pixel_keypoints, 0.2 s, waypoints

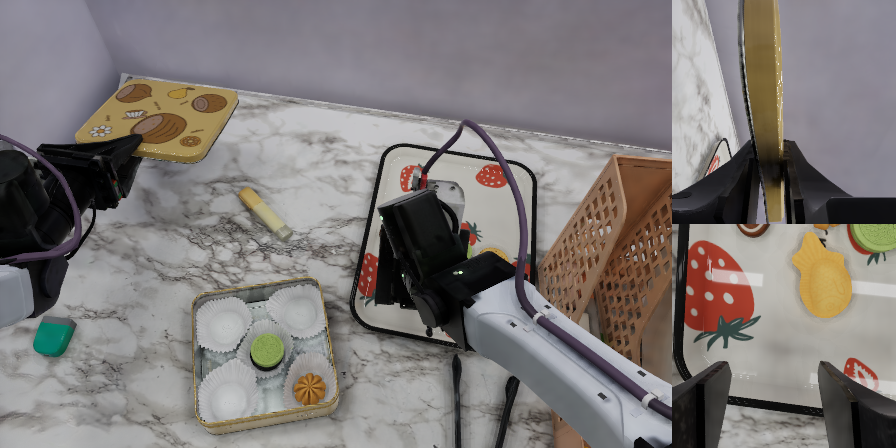R 106 83 745, 2 -10 100, 100 7 -2, 57. L -278 -105 734, 17 -71 69, 2 -69 -72, 12. Camera 752, 0 -54 -84

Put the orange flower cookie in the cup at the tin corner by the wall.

R609590537559552525616552532 L252475500294376506297393494
